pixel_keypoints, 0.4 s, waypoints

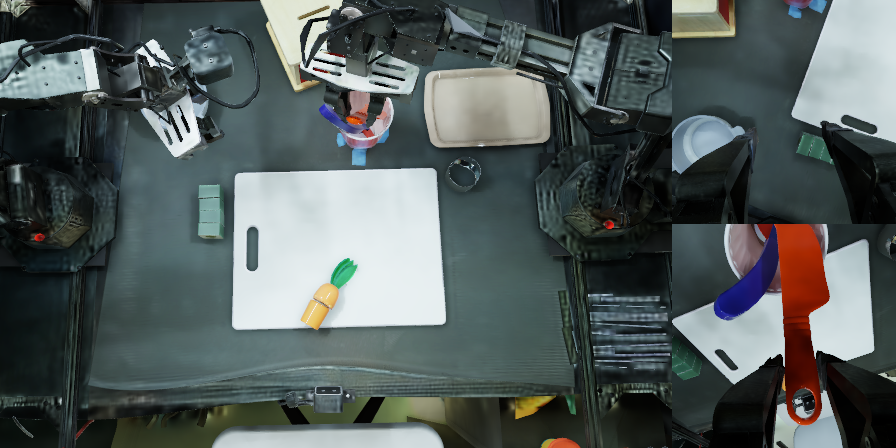R 32 -152 816, 5 39 92, 95 27 -16, 23. L -181 -152 798, 38 0 93, 43 89 -18, 50. Camera 982, 0 -20 -98

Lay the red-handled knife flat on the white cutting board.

R535270399526340417540346422 L344294512401364511385306514
